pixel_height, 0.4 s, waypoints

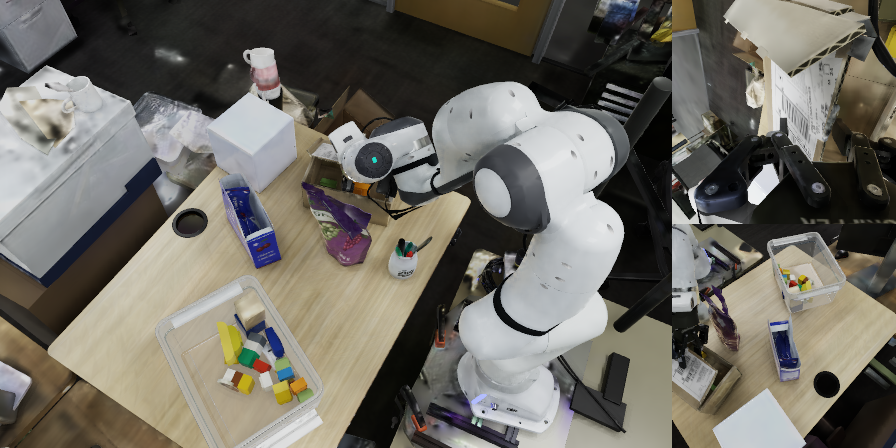R 36 1015 852, -10 79 61, -22 58 -78, 51. Camera 1163, 0 83 55, 100 0 0

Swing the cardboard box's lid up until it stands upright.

R351162151503502500501
